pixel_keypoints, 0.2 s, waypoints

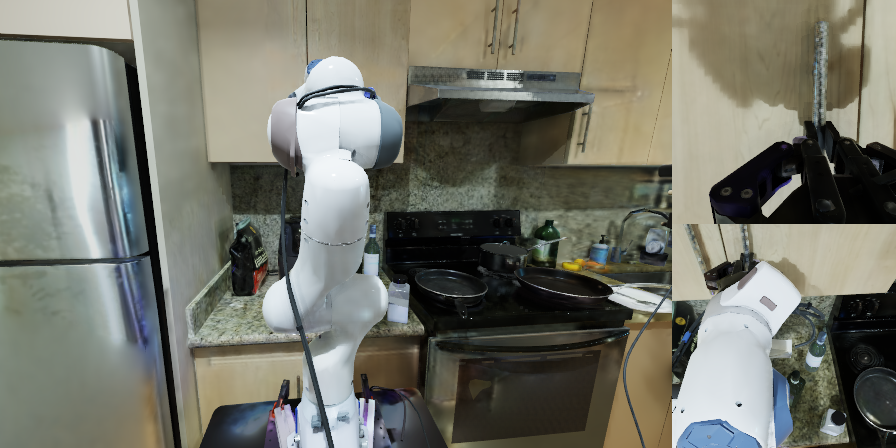R -65 -397 1061, -6 7 100, -100 1 -6, 13. Camera 540, 0 -98 -18

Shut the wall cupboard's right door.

R484330507487353506482352507
